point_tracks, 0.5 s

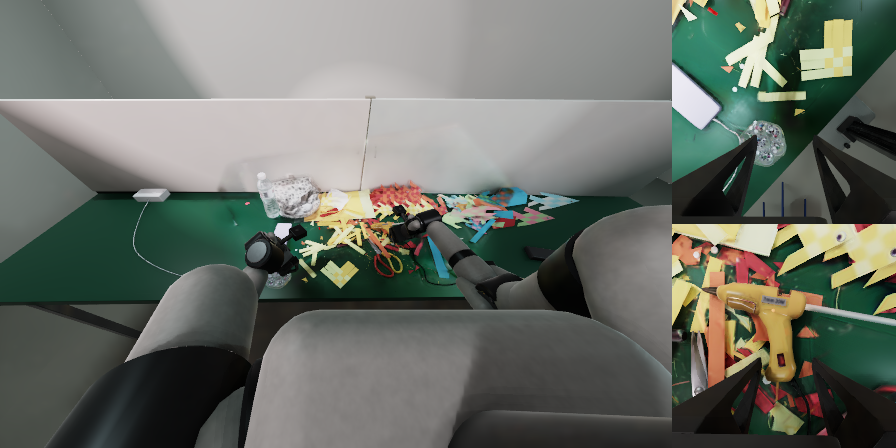R 267 51 829, -17 27 95, 94 -24 23, 61. L -155 129 632, 26 49 83, 65 55 -52, 67. Base. Camera 658, 0 -69 -72
0: (411.4, 229.0, 0.715)
1: (388.4, 237.9, 0.819)
2: (404.4, 233.3, 0.838)
10: (270.2, 248.8, 0.532)
11: (296.9, 271.1, 0.609)
12: (283.3, 254.0, 0.655)
base: (0.000, 0.000, 0.000)

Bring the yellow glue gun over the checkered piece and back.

0: (409.5, 229.1, 0.720)
1: (391.0, 236.5, 0.830)
2: (398.5, 234.3, 0.839)
10: (270.3, 248.9, 0.532)
11: (296.9, 271.2, 0.609)
12: (283.3, 254.1, 0.655)
